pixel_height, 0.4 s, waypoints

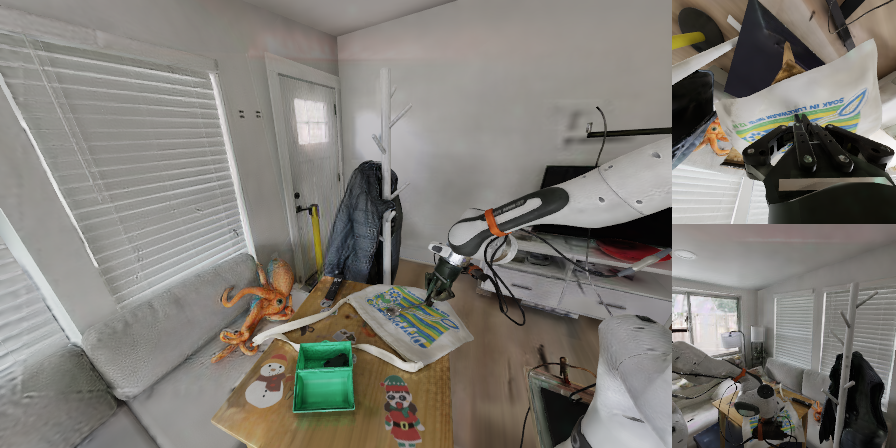R 289 552 630, -40 91 -7, 19 1 -98, 8. Camera 576, -2 36 93, 100 6 0

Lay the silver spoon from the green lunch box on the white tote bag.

R429302026500500501492
